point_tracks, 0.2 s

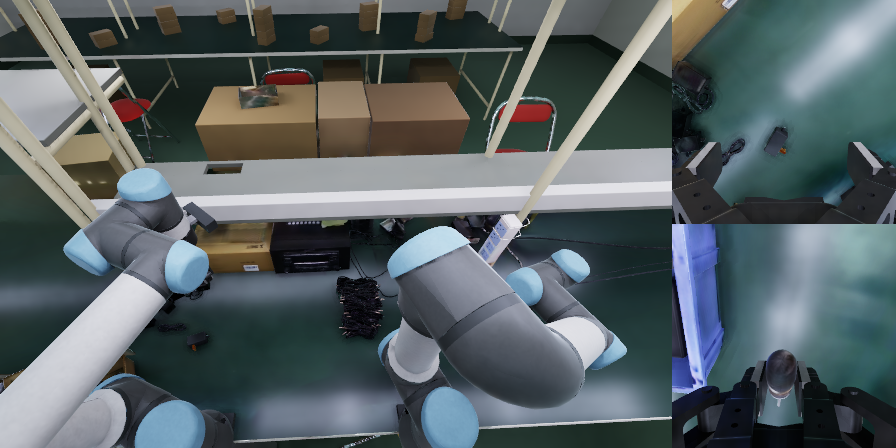R 468 280 896, -25 65 71, 25 76 -60, 19. L -353 115 765, 0 65 76, 78 48 -41, 85. Camera 967, 0 -66 -75
0: (520.8, 298.8, 0.811)
1: (489.3, 311.7, 0.908)
2: (496.7, 324.2, 0.885)
10: (179.0, 240.6, 0.674)
11: (210.0, 280.8, 0.744)
12: (185.8, 258.4, 0.787)

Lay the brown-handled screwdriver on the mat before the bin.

0: (523.7, 302.3, 0.821)
1: (491.1, 317.9, 0.908)
2: (494.7, 324.3, 0.896)
10: (179.0, 240.6, 0.674)
11: (210.0, 280.8, 0.744)
12: (185.8, 258.5, 0.787)
